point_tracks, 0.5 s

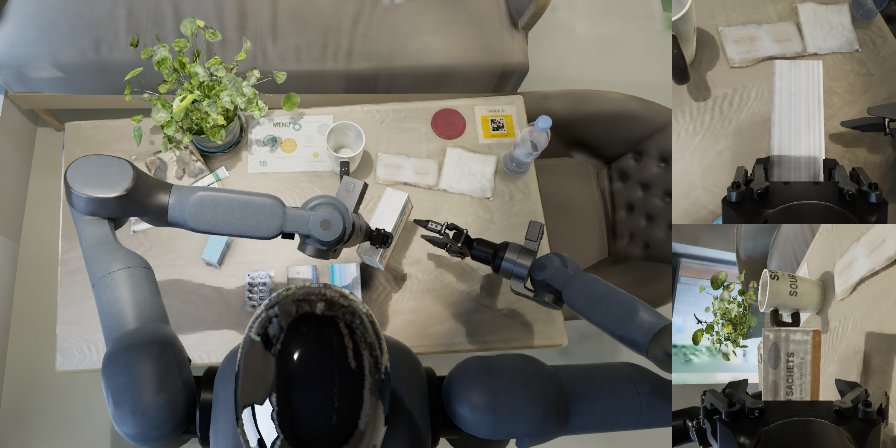R 177 10 1183, -86 -32 41, 30 35 89, 94. L 94 28 1192, 39 11 92, 86 31 -40, 51. Camera 1267, 1 -31 -95
0: (472.0, 247.4, 1.133)
1: (413.9, 219.3, 1.132)
2: (422.6, 237.4, 1.233)
10: (360.1, 231.6, 1.082)
11: (394.2, 242.1, 1.177)
12: (364.8, 231.5, 1.206)

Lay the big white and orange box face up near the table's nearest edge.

0: (458.6, 243.5, 1.147)
1: (401.8, 215.5, 1.146)
2: (410.2, 233.4, 1.243)
10: (359.8, 231.5, 1.081)
11: (393.3, 241.7, 1.177)
12: (365.5, 231.6, 1.204)
